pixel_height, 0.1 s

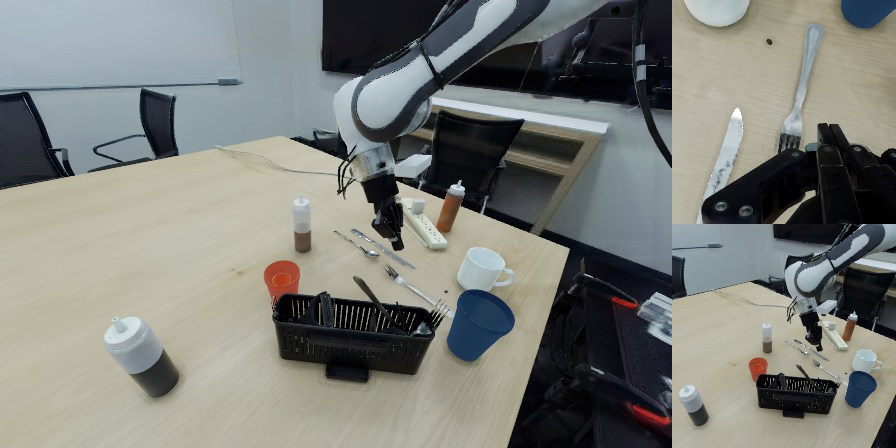R 156 351 433, 38 86 -35, -52 -12 -85, 4. Camera 465, 2 57 82, 100 -4 0

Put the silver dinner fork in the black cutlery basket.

R395254079501512492540
